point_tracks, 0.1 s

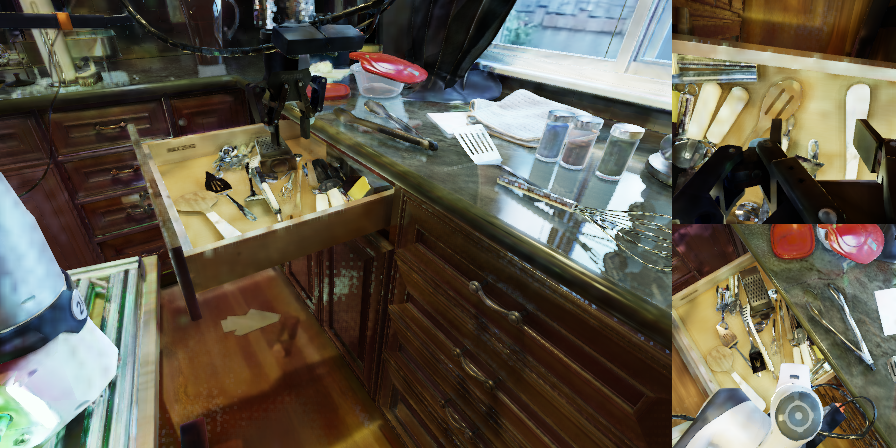R -79 -153 641, -1 84 54, -79 32 -52, 52. Camera 293, 0 -83 -55
0: (286.4, 62.8, 0.577)
1: (308.0, 132.8, 0.660)
2: (272.5, 141.0, 0.623)

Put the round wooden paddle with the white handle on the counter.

0: (233.0, 78.4, 0.598)
1: (261.1, 143.7, 0.682)
2: (224.3, 152.7, 0.646)
